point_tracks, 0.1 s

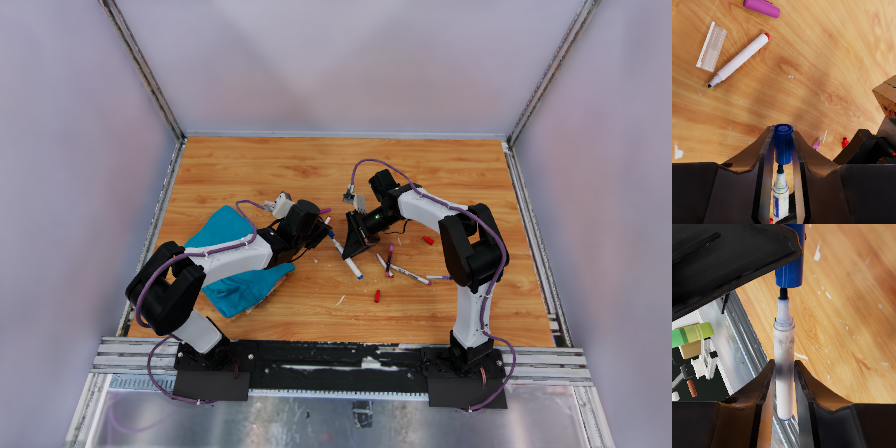R 29 78 985, -79 49 37, 46 9 88, 14. L -29 14 1014, 27 -30 92, 63 -67 -40, 14. Camera 970, -1 -51 -86
0: (384.7, 231.8, 0.941)
1: (344.0, 253.4, 0.970)
2: (349.5, 253.6, 1.000)
10: (310.6, 244.1, 0.904)
11: (329.0, 224.8, 1.007)
12: (321.5, 233.0, 1.021)

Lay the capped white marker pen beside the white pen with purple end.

0: (384.7, 231.8, 0.941)
1: (345.1, 253.4, 0.976)
2: (348.4, 253.6, 0.994)
10: (309.8, 244.6, 0.903)
11: (326.6, 227.2, 1.009)
12: (322.1, 232.0, 1.017)
